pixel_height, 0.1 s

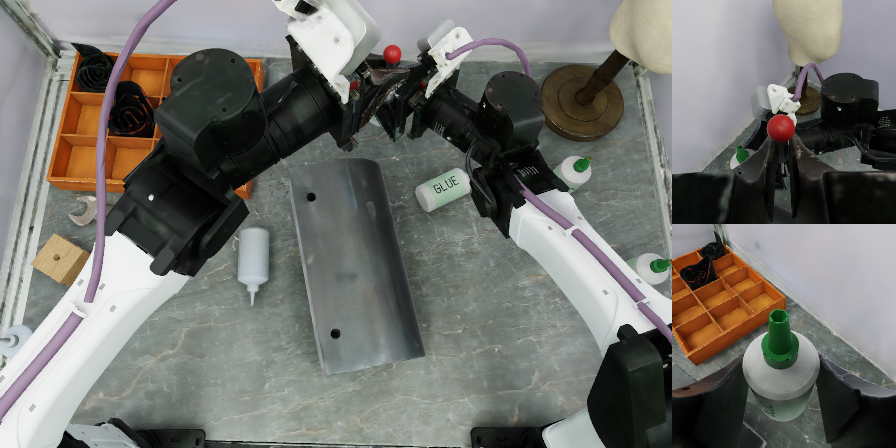R 64 609 384, -74 10 67, 67 1 74, 50. L 54 422 285, 81 0 58, 58 3 -81, 9. Camera 866, 0 96 29, 100 0 0

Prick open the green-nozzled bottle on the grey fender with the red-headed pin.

R373079226498502500458 L393069444500500500491
